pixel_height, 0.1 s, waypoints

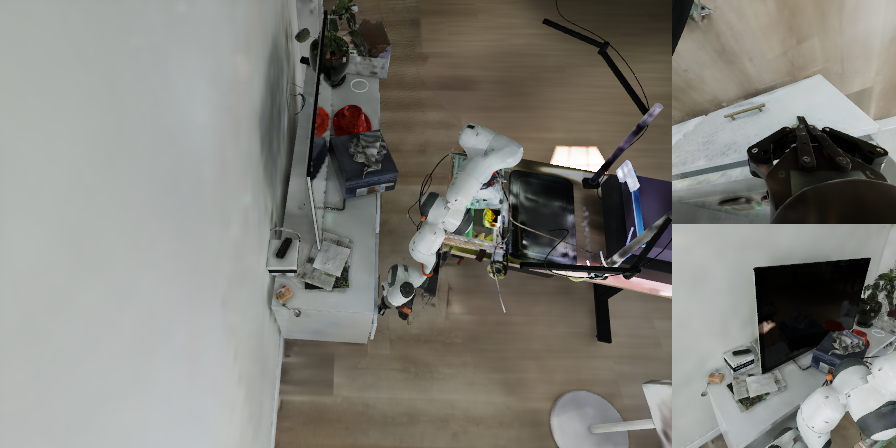R 218 2078 725, -26 96 11, -42 -1 -91, 2. Camera 2320, 0 87 50, 100 0 0

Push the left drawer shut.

R383307257500500503503
